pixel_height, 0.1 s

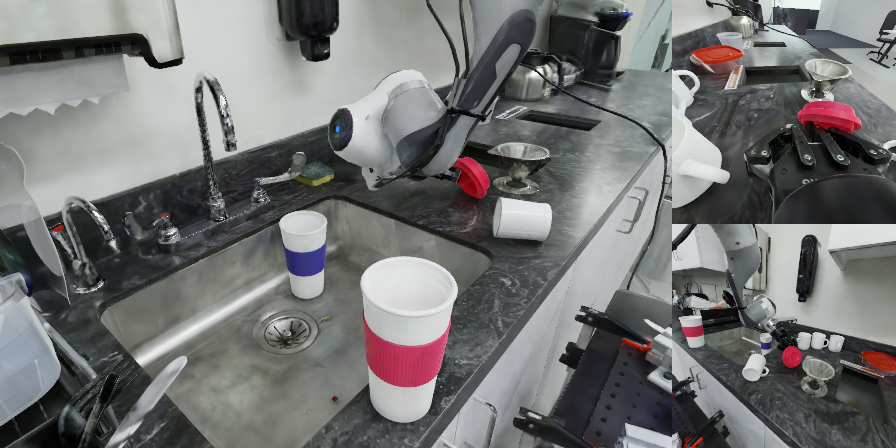R 239 369 865, 70 47 54, 62 -2 -79, 16. Camera 410, -1 49 87, 100 2 0

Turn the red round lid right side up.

R452177039502502501489
